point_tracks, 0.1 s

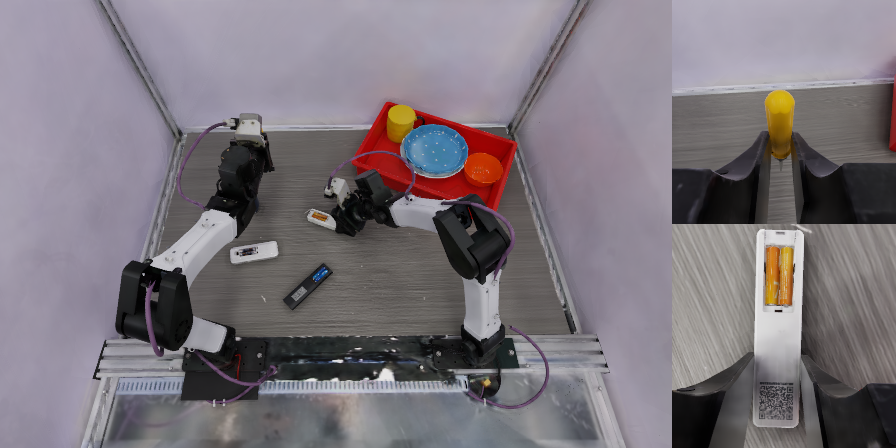R 14 -1 1070, -69 12 71, 37 -79 50, 35. L -183 -201 909, 6 -83 56, 100 5 -4, 15. Camera 953, -2 -49 -87
0: (372.2, 218.2, 0.985)
1: (337.2, 231.2, 1.056)
2: (344.0, 216.3, 1.083)
10: (252.7, 179.6, 0.842)
11: (269.0, 142.8, 0.908)
12: (255.0, 142.2, 0.909)

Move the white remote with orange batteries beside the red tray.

0: (373.4, 215.4, 0.987)
1: (339.7, 224.4, 1.066)
2: (345.2, 213.5, 1.084)
10: (252.7, 179.5, 0.842)
11: (266.0, 142.6, 0.908)
12: (257.9, 142.3, 0.909)
